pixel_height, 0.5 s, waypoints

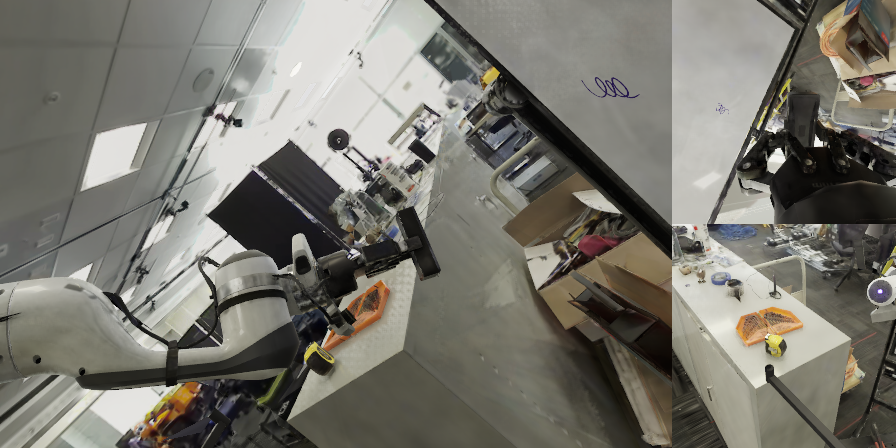R 11 170 587, 87 48 3, -23 37 90, 49. Camera 317, -8 7 99, 66 75 0

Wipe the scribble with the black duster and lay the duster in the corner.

R431211186522530457460
